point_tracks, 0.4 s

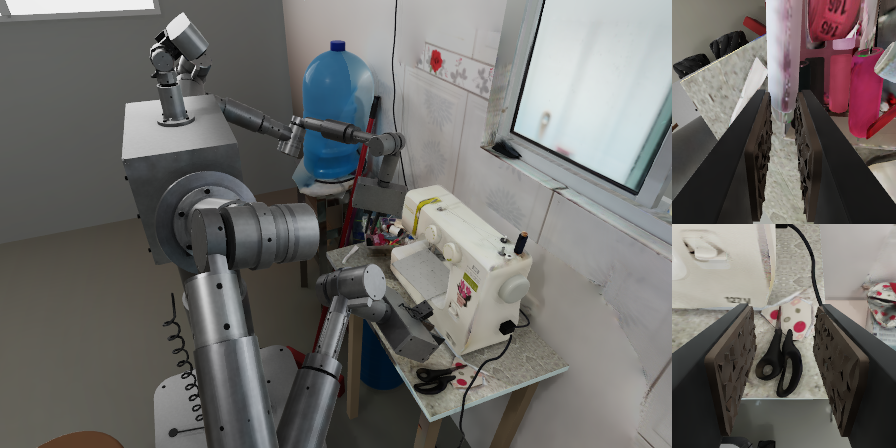R 192 223 815, 68 41 61, 38 52 -76, 28. L 105 15 1277, -20 81 55, 98 19 8, 11. Camera 821, 0 -83 -56
0: (396.6, 319.3, 0.742)
1: (425.2, 326.5, 0.834)
2: (438.4, 343.9, 0.797)
10: (379.4, 196.3, 1.211)
11: (374.3, 229.7, 1.278)
12: (364.7, 227.8, 1.276)

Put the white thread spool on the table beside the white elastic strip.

0: (396.7, 319.2, 0.742)
1: (425.2, 326.6, 0.834)
2: (438.4, 343.8, 0.798)
10: (356.9, 215.0, 1.132)
11: (361.5, 249.7, 1.196)
12: (352.3, 248.4, 1.203)
